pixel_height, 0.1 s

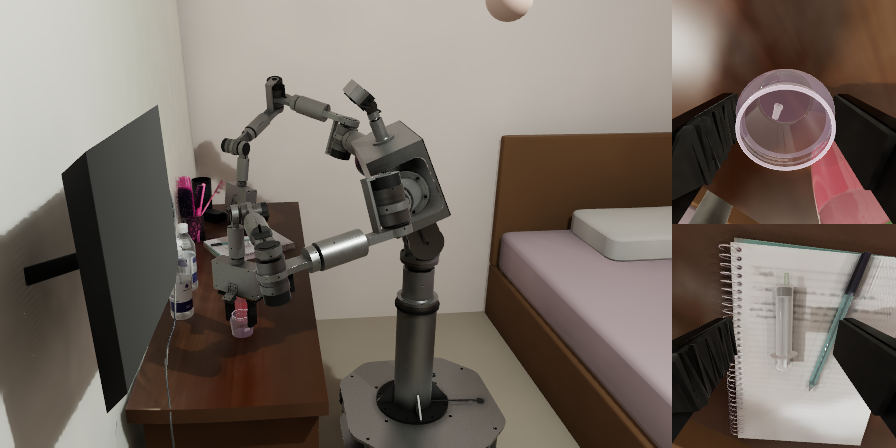R -354 753 2004, -11 99 -9, -63 0 78, 71. L -255 784 1412, 0 100 1, -86 0 51, 64. Base. Camera 848, 0 34 94, 100 0 0

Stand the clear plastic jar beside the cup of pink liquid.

R238230095500500500501 L241320056500500500497 B500500500
